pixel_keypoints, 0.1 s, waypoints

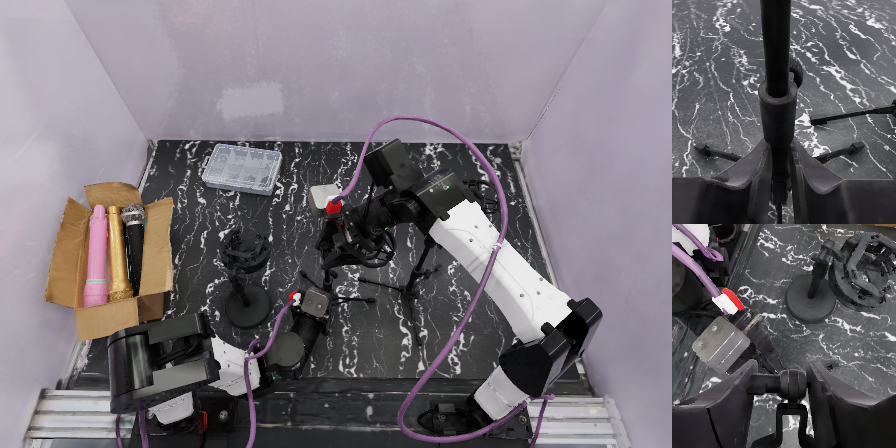R -23 53 676, -86 45 26, -28 -82 49, 37. L -19 146 838, 39 -77 51, 92 33 -20, 14. Camera 899, 1 -53 -85

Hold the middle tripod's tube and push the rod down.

R545514541491566562489553536 L468677504494605508486599504
